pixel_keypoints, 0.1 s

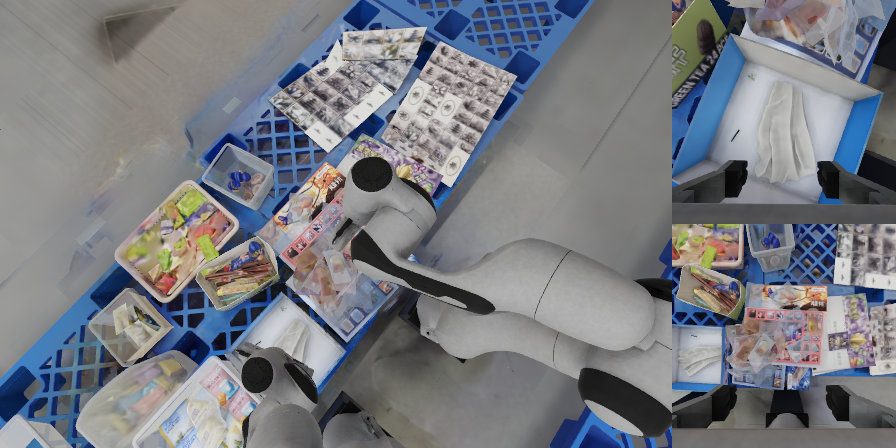R 56 -8 892, -2 27 96, 63 -74 22, 78. L -156 381 1026, 2 26 97, 93 34 -11, 59. Camera 1235, 0 -27 -96

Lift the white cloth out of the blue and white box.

R527471500510519499536471501 L442706549462711541436691544
